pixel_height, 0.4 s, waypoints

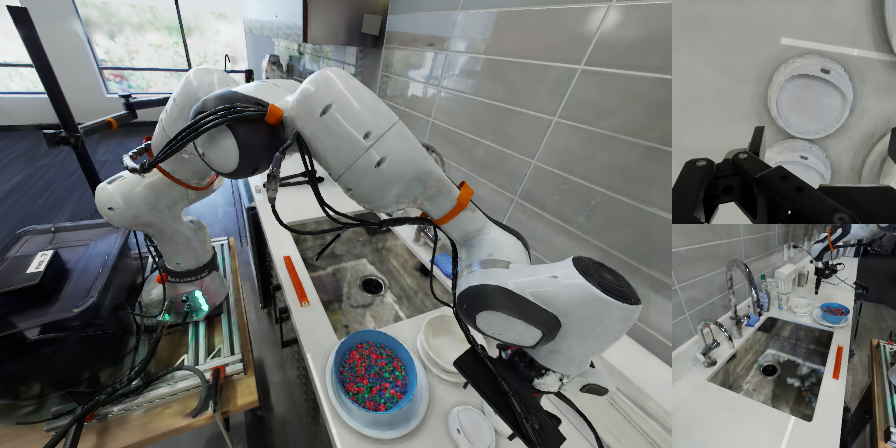R 314 545 219, 0 100 0, -50 0 87, 88. Camera 634, 4 57 82, 100 -7 0

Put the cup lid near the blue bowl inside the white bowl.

R472430008500500500499
